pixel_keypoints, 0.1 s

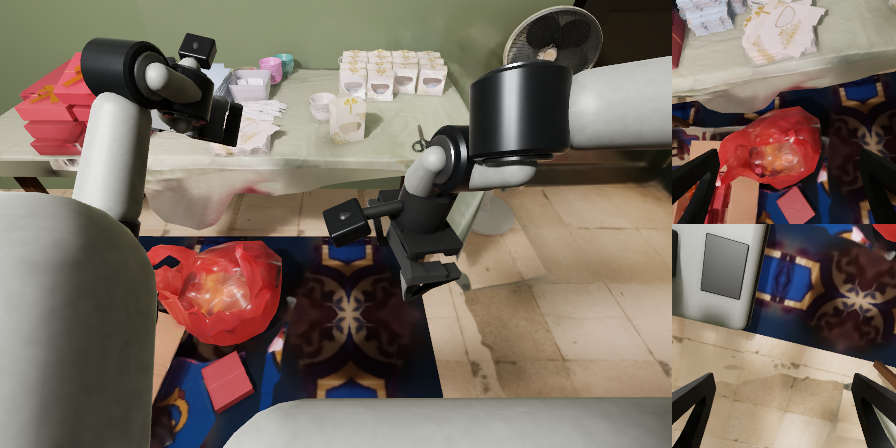R 82 56 442, -14 71 69, -25 -70 67, 89. L -224 -171 574, -10 -8 99, 98 18 11, 90. Base. Camera 515, 0 -71 -70

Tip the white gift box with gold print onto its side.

R589458488580618481545519492 L343314484401356488336337487 B500500500
